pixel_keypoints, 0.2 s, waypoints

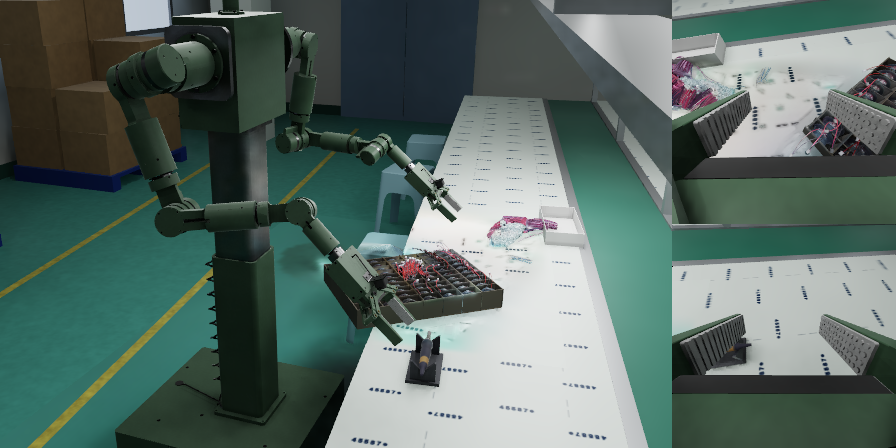R 148 230 1434, 66 75 -2, -37 30 -88, 85. L 399 -28 2229, 71 70 2, -34 37 -86, 85. Base. Camera 898, 0 -94 -34

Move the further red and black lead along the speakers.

R532599500 L595449500 B510500500
